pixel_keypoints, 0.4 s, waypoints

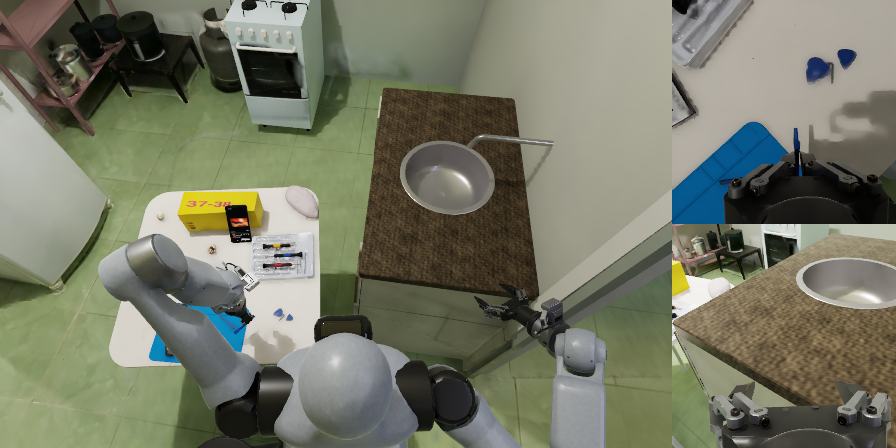R 444 196 1131, -36 -32 88, 90 -38 23, 90. L -293 324 1279, 2 52 85, 72 59 -38, 7. Camera 1317, -2 -52 -85

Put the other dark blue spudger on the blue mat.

L387642487398663489396656487
